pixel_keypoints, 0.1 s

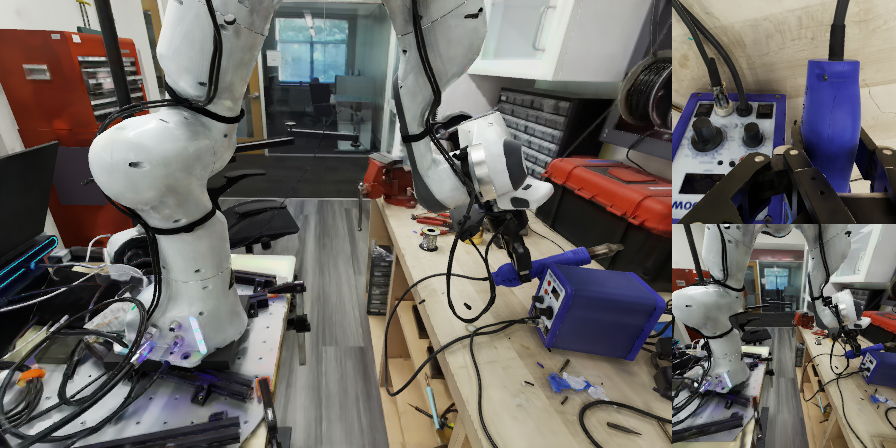R 398 103 698, 40 87 30, 19 -40 90, 39. Camera 480, 3 -89 -45

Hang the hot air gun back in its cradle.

R670507509685582535683574485
